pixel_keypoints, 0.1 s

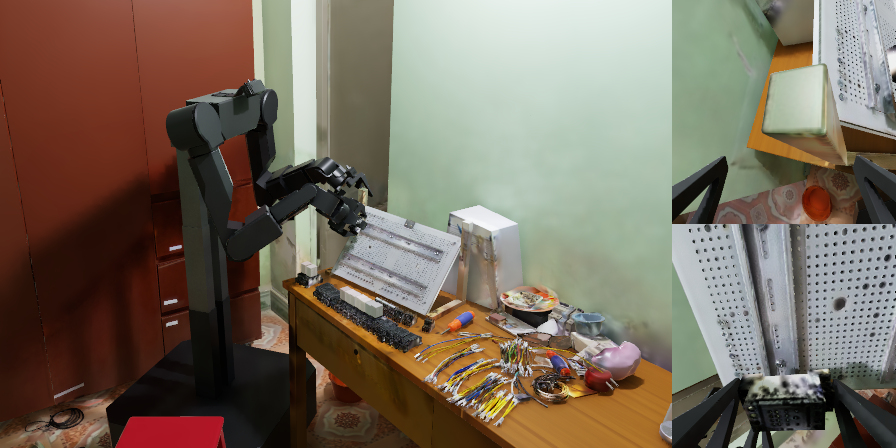R 70 0 2027, 57 37 73, -52 85 -2, 70. L 86 -72 2150, 73 68 -6, -61 61 -51, 99. Camera 874, 0 -94 -34

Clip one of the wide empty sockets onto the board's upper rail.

R501480502529485501516515502
